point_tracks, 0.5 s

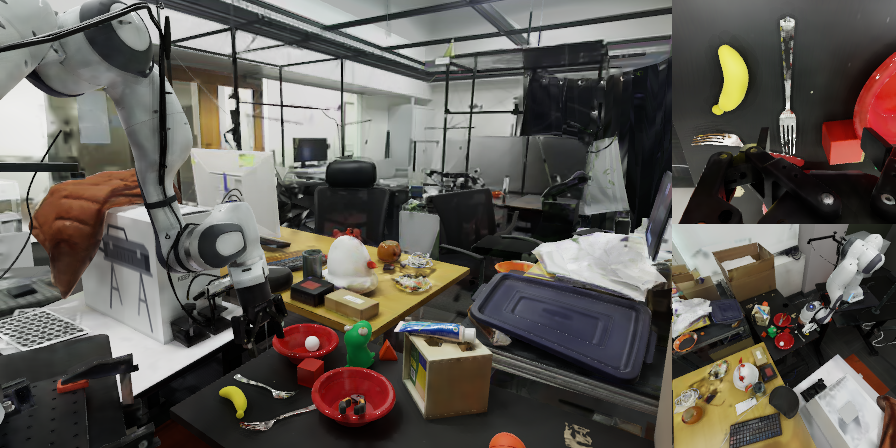R -159 287 905, 20 97 13, 54 -22 81, 88. Camera 573, 0 -98 -21
0: (255.8, 298.8, 0.889)
1: (251.2, 359.2, 0.861)
2: (282.7, 337.0, 0.949)

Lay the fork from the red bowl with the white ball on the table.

0: (250.3, 285.3, 0.870)
1: (244.6, 346.9, 0.836)
2: (276.9, 326.9, 0.926)
